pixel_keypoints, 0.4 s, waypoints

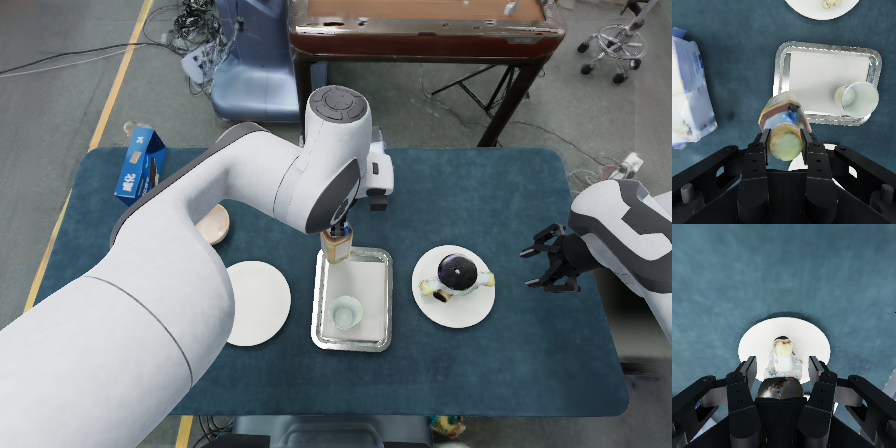R 415 94 764, -34 37 86, -3 92 -40, 54. L 1 -9 719, -1 41 91, 2 91 -41, 30. Camera 905, 0 -40 -92

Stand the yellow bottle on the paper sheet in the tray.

R746540500690539501697593498 L529482475525529487524514471
